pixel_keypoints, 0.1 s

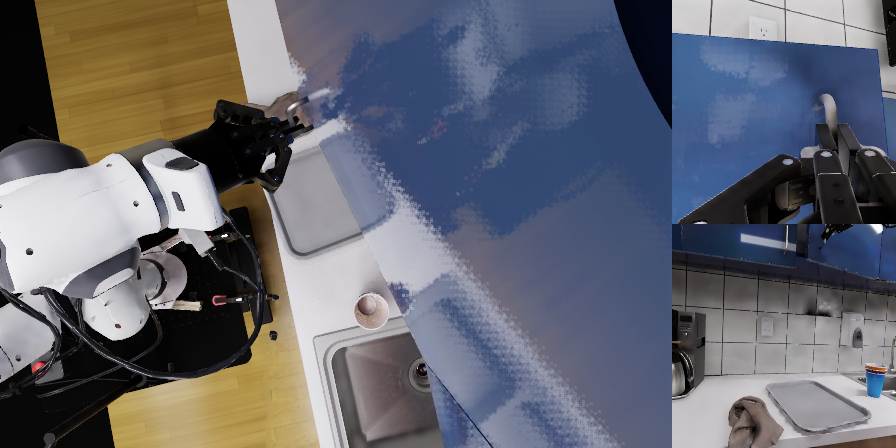R -59 -128 530, 66 -45 60, -59 -81 5, 8. Camera 1362, 0 -6 -100

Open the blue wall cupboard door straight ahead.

R339451486423405492414388491
